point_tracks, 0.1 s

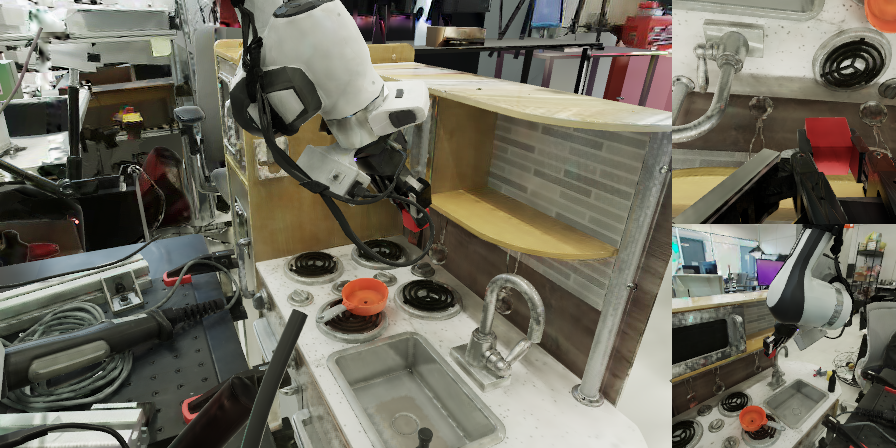R 119 -13 714, 46 67 58, -49 -36 80, 30. Camera 534, 0 -91 -42
0: (382.7, 156.0, 0.644)
1: (424.6, 221.2, 0.694)
2: (404.3, 210.1, 0.734)

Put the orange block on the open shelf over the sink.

0: (400.6, 127.4, 0.607)
1: (440.0, 193.9, 0.667)
2: (431.6, 189.4, 0.683)
